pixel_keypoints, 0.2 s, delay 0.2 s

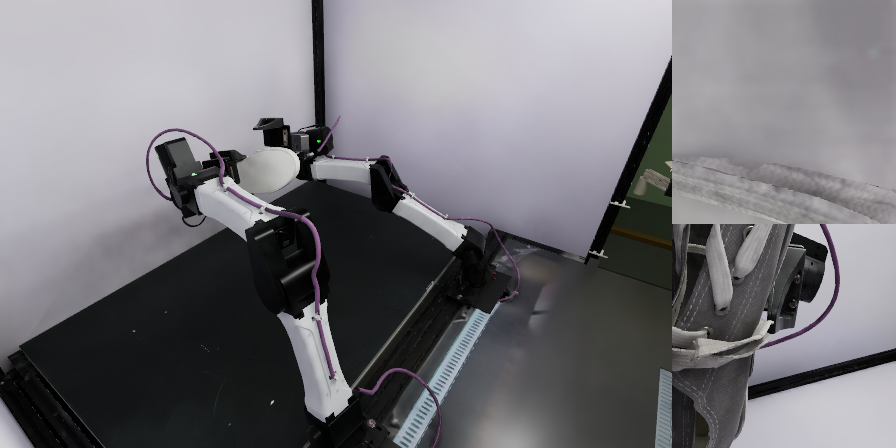R -184 -183 960, -45 27 -85, -3 -96 -29, 87. L -205 -109 892, 41 -31 86, -16 -95 -26, 76. Camera 740, -1 -84 -54

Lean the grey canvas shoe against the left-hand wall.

R452390534431433537420370544 L375441498410404501414440492
